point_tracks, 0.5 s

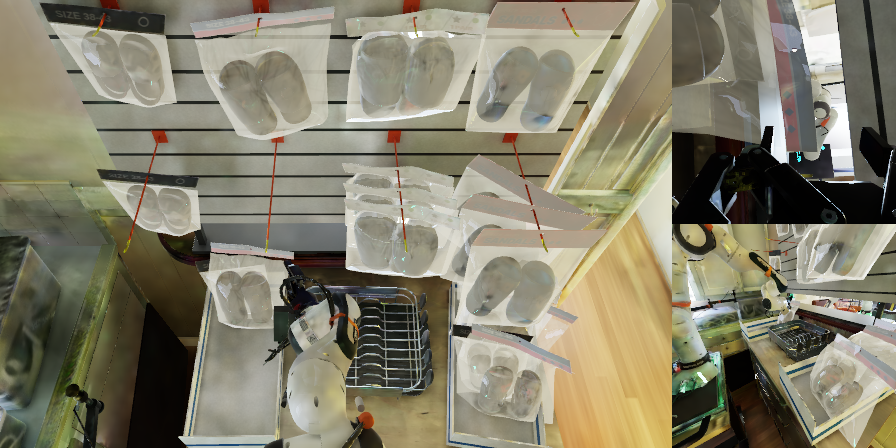R -141 136 1441, -45 -63 64, 9 -74 -67, 70. Camera 1504, 0 -59 -80
0: (303.6, 302.0, 1.365)
1: (286.3, 281.8, 1.471)
2: (287.1, 260.7, 1.411)

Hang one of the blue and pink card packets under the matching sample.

0: (302.1, 306.3, 1.379)
1: (286.2, 287.3, 1.488)
2: (286.0, 265.9, 1.430)
